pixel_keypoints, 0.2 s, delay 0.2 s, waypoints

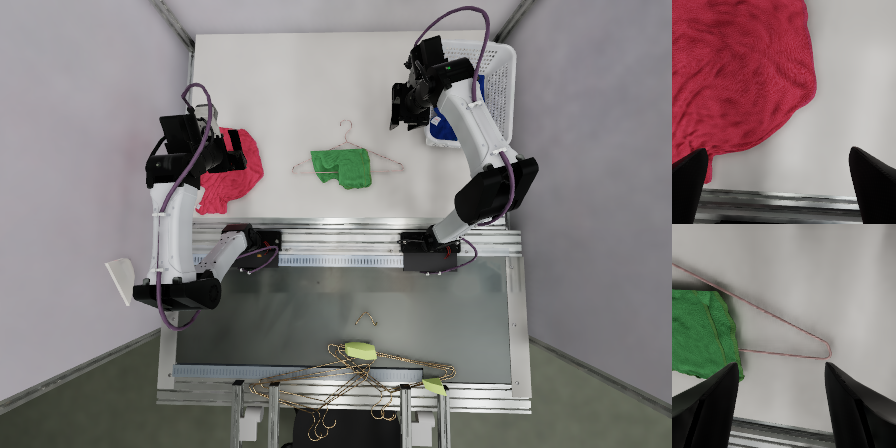R 194 -297 724, -13 -18 98, 99 -2 13, 51. L -311 -184 703, -2 -45 89, 100 -8 -2, 84. Camera 853, -3 -8 -100

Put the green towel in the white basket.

R562368553533379540557381548 L375421499411403500376407500
